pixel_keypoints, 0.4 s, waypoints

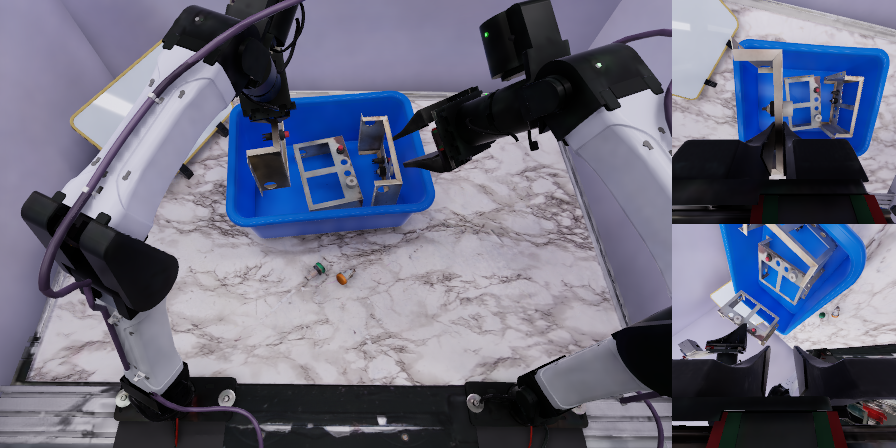R 113 -115 550, -45 3 89, 40 90 17, 39. L -107 -190 627, -4 -18 98, 99 -16 1, 11. Camera 715, 1 -47 -89

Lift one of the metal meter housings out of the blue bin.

R619349510554369512565421494 L425288304449289332436293336
